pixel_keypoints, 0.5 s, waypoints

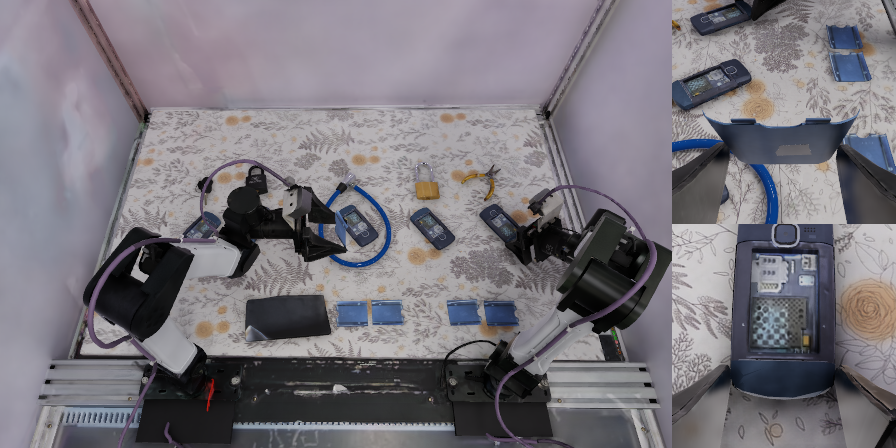R 429 30 1043, -45 -35 82, 82 -53 23, 57. L 10 19 888, 100 0 -1, 0 85 -52, 58. Camera 950, -2 -50 -86

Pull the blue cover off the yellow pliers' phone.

R720558506669532505680520499 L445514500505527512505503488
